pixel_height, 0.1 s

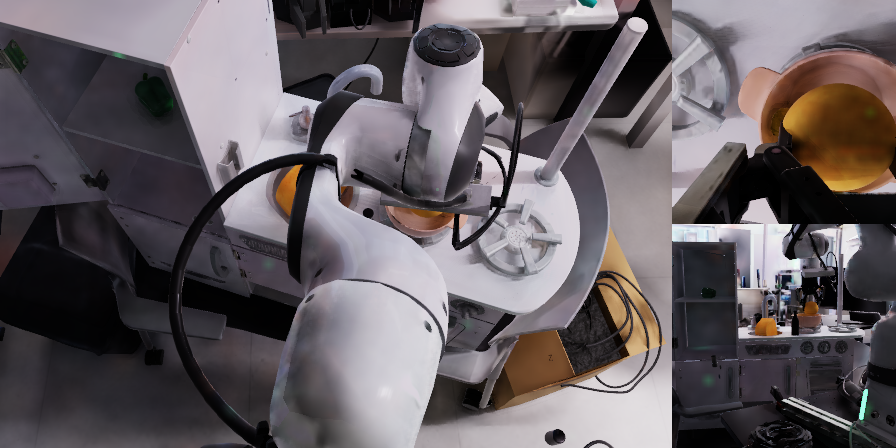R 140 794 446, 8 100 4, -98 8 16, 59. Camera 904, 0 89 45, 100 0 0

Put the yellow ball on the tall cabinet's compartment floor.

R418191187512505503459
